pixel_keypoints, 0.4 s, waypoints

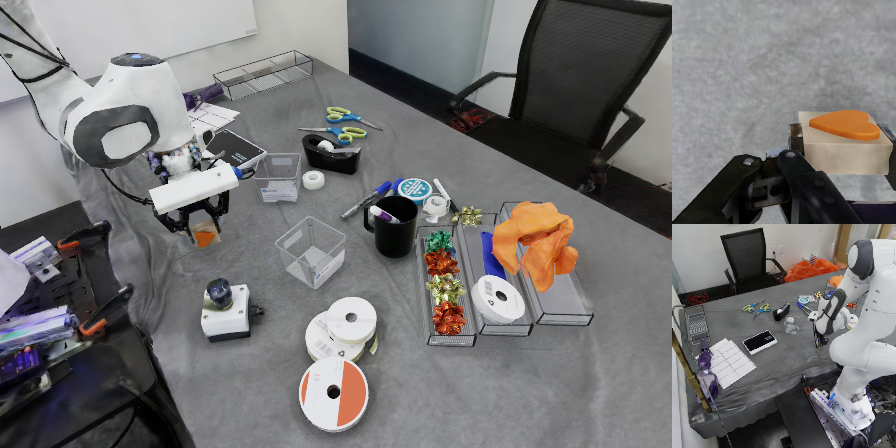R -264 15 814, 6 72 69, -88 36 -31, 48. Camera 612, -5 -73 -68

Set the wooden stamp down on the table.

R351450501375515496362526504
